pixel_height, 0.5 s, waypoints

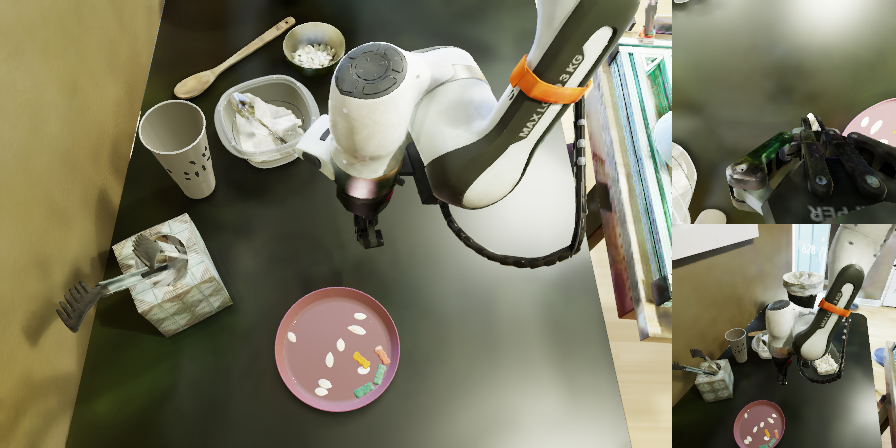R 38 739 357, 2 100 -2, 20 -2 -98, 10. Camera 817, 0 89 45, 100 0 0

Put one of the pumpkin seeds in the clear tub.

R438122110501510501490
